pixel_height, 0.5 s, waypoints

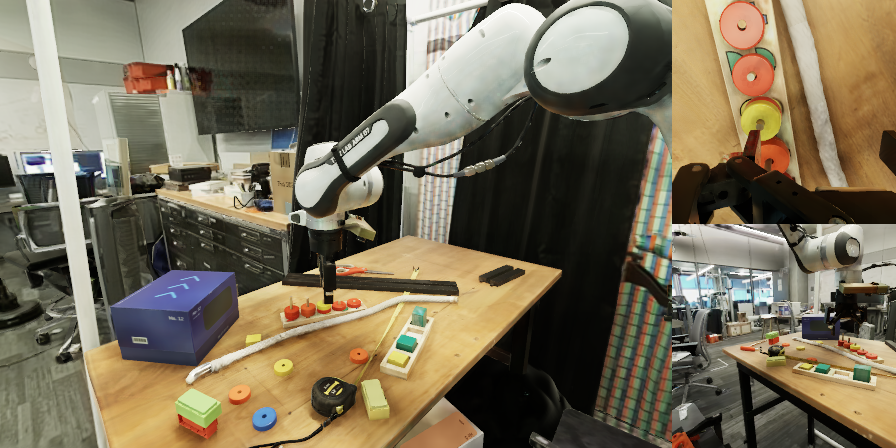R -32 354 707, 0 100 1, 13 1 -99, 82. Camera 432, -1 25 97, 100 3 0

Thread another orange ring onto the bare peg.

R355342029498553500499
